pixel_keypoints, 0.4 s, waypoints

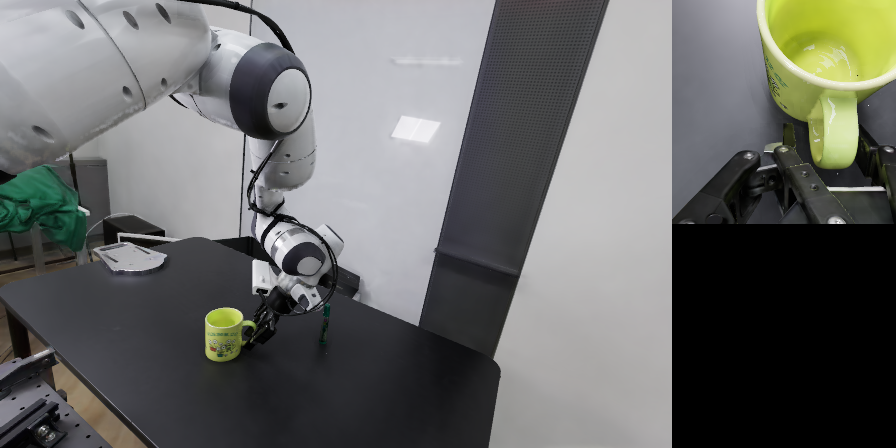R -217 289 822, -63 77 11, -23 -31 92, 45. Camera 573, 13 -95 -29

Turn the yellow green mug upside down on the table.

R443618500414676523414667478
